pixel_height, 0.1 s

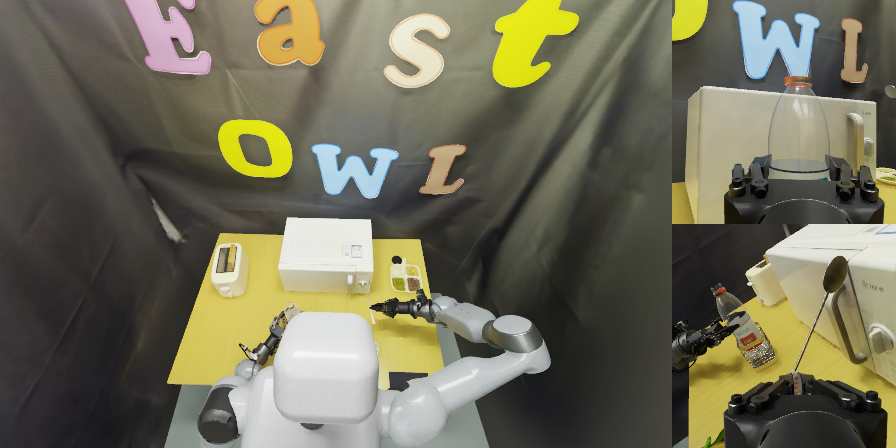R 158 1181 482, -86 47 21, 41 39 82, 9. L -183 1228 477, 55 -14 82, 83 -2 -56, 63. Camera 1382, 0 78 62, 100 0 0

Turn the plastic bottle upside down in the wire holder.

R368306210507493508491 L292309190501500500492
